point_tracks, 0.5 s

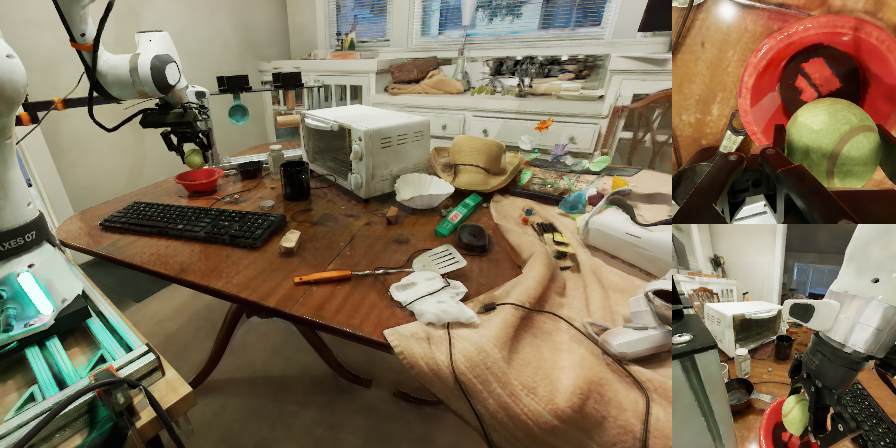R -419 -189 1048, 6 78 62, -100 2 7, 65. Camera 378, -4 -89 -45
0: (182.7, 122.3, 0.973)
1: (209.9, 160.2, 1.045)
2: (182.5, 161.3, 1.051)

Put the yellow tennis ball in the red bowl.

0: (185.4, 135.5, 0.989)
1: (205.4, 172.4, 1.062)
2: (191.2, 172.9, 1.065)
